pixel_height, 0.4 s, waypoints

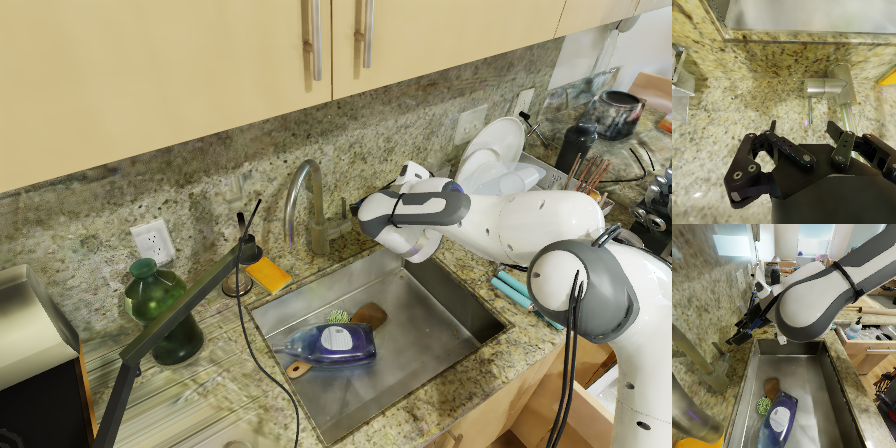R 77 706 880, -45 58 68, -84 0 -55, 89. Camera 867, 0 67 75, 100 0 0

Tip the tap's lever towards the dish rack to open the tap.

R353202131500500500500
